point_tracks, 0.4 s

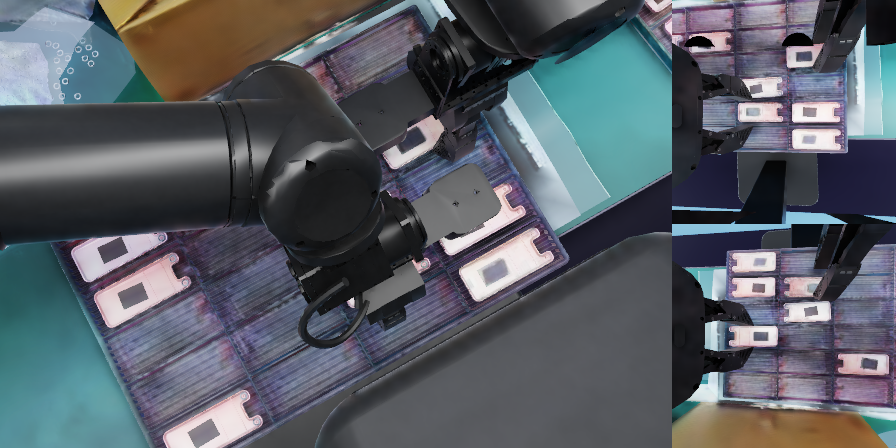R 108 -110 738, 0 15 99, -50 -86 13, 43. L 34 60 712, 0 15 99, 47 87 -13, 50. Camera 755, 0 -16 -99
0: (451.7, 86.5, 0.619)
1: (448.1, 148.8, 0.734)
2: (419.0, 101.5, 0.742)
10: (373.7, 271.0, 0.594)
11: (383.1, 309.4, 0.708)
12: (351.8, 251.5, 0.717)

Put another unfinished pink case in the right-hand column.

0: (457.5, 84.5, 0.622)
1: (450.6, 143.5, 0.737)
2: (425.9, 103.5, 0.744)
10: (379.5, 264.8, 0.596)
11: (387.9, 303.6, 0.710)
12: (357.2, 247.0, 0.720)
